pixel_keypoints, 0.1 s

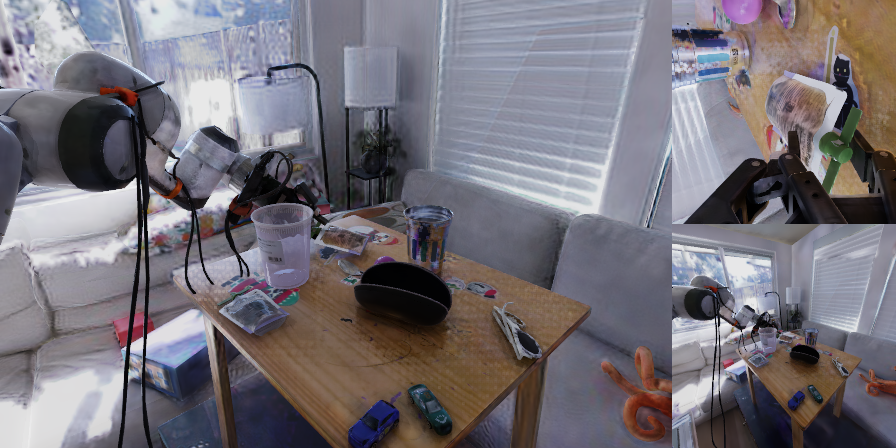R -41 9 948, 82 57 -2, -50 74 46, 42. Camera 415, -2 -92 -38

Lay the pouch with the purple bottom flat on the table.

R440463504490490502476522506
